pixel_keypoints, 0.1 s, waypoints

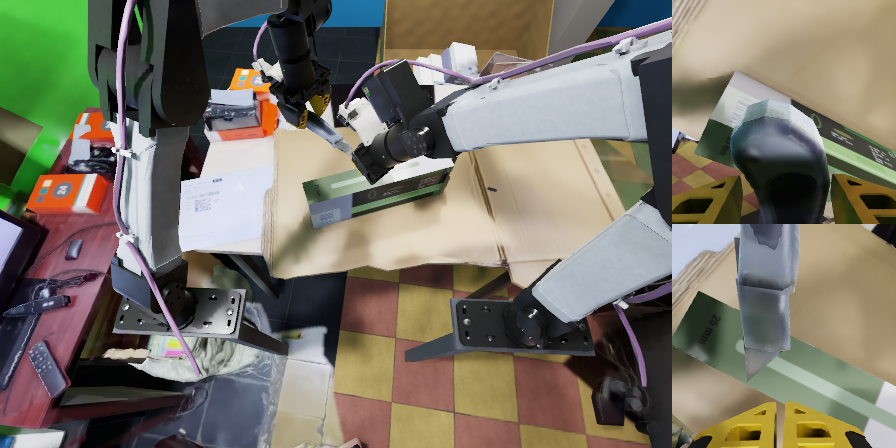R 51 -123 615, -36 1 93, 73 -63 29, 0. L -54 -217 646, 12 51 85, 68 -67 31, 38. Camera 742, -3 -43 -90

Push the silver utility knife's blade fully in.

R546377528515405526522397525 L460257500479333494467348505
